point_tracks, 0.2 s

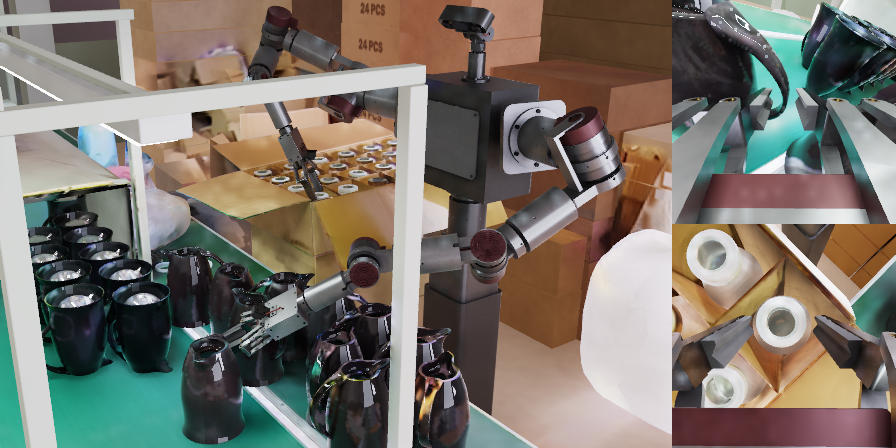R -54 -82 2230, 42 88 23, -19 33 -92, 70. L -237 258 1642, -84 46 28, -6 -60 80, 29. Camera 936, 0 -94 -34
0: (299.3, 157.9, 2.203)
1: (320.4, 190.8, 2.272)
2: (313.7, 200.1, 2.188)
10: (270.6, 321.6, 1.609)
11: (224.9, 337.4, 1.662)
12: (223.8, 354.1, 1.623)

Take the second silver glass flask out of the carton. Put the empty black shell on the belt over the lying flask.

0: (299.5, 159.0, 2.204)
1: (319.3, 193.7, 2.255)
2: (315.7, 199.0, 2.209)
10: (268.0, 321.6, 1.611)
11: (222.2, 342.0, 1.653)
12: (221.7, 349.0, 1.638)
